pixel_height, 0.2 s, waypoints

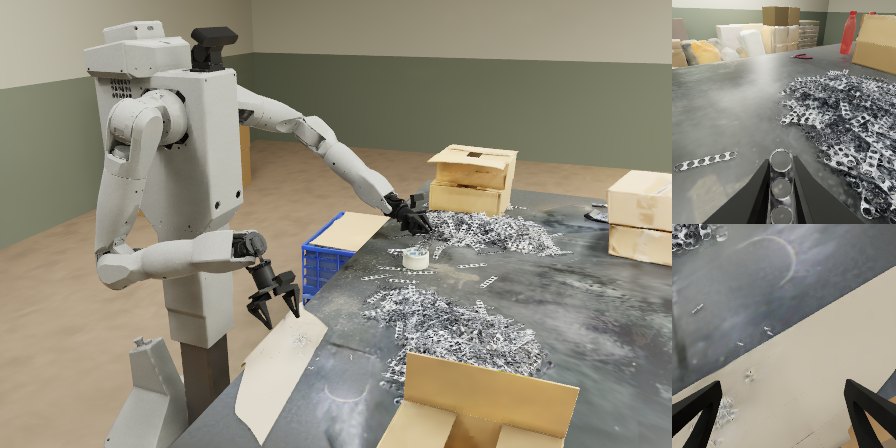R -138 769 1379, 42 79 -44, -73 1 -68, 89. L 319 723 1913, 52 13 -85, -85 -2 -52, 17. Base. Camera 893, 0 34 94, 100 0 0

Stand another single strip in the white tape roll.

R283319124500500500499 L425228172491506494496 B500500500
